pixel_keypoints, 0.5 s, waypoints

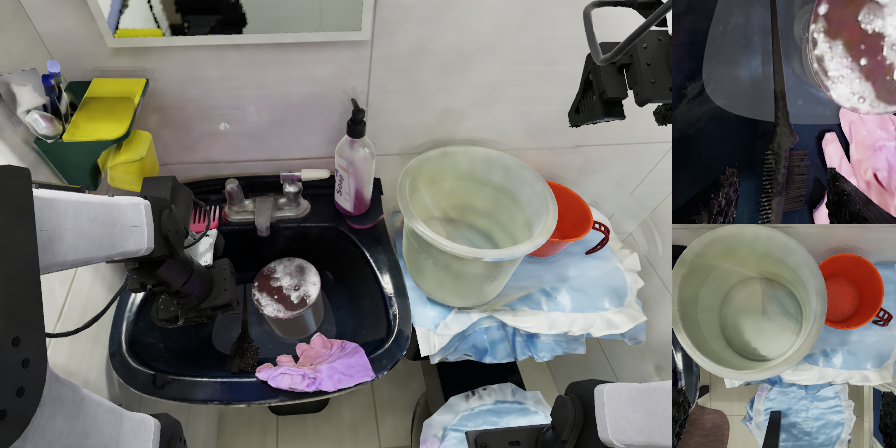R 299 -115 421, -5 21 98, 100 -3 5, 94. L -173 131 613, 20 51 84, 96 -27 -6, 45. Camera 667, 1 -62 -79

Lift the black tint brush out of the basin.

L348590516407629510372644511
